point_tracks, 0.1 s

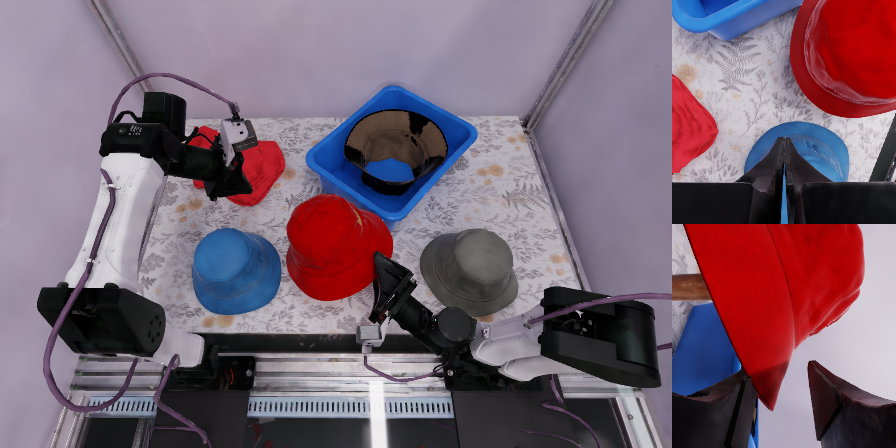R 79 80 732, -76 -60 25, 6 -44 -90, 39. L -176 -74 726, 73 8 68, 37 79 -48, 0. Camera 859, -2 -51 -86
0: (424.5, 302.8, 0.702)
1: (373.2, 268.6, 0.758)
2: (377.8, 258.4, 0.705)
10: (187.1, 176.7, 0.644)
11: (249.0, 190.4, 0.721)
12: (246.5, 183.0, 0.731)

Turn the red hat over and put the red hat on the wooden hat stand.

0: (438.4, 311.2, 0.686)
1: (386.4, 280.5, 0.760)
2: (388.1, 267.2, 0.711)
10: (199.0, 177.8, 0.648)
11: (260.6, 196.2, 0.717)
12: (259.2, 188.3, 0.727)
